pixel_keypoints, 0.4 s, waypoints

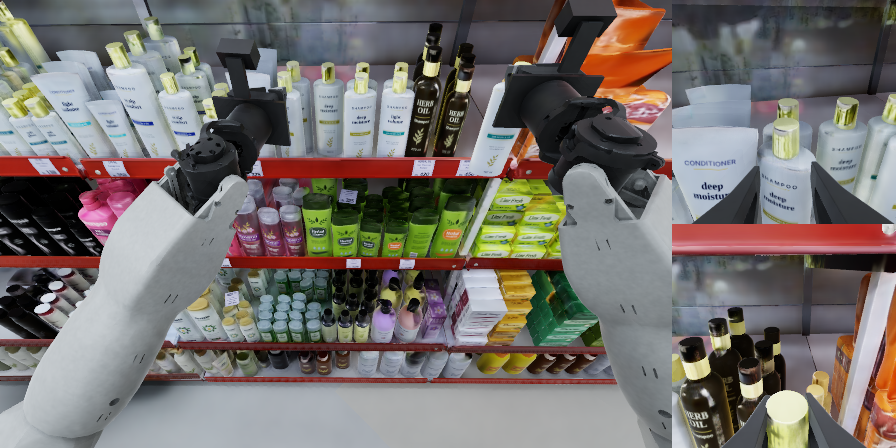R 254 -208 459, 3 -72 69, 100 2 -2, 21. L -99 -204 522, 19 -71 68, 98 13 -14, 31. Base. Camera 1042, -1 -68 -73

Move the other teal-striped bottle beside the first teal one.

R719341500671276500693276501 L415366510456309509428305508 B500500500
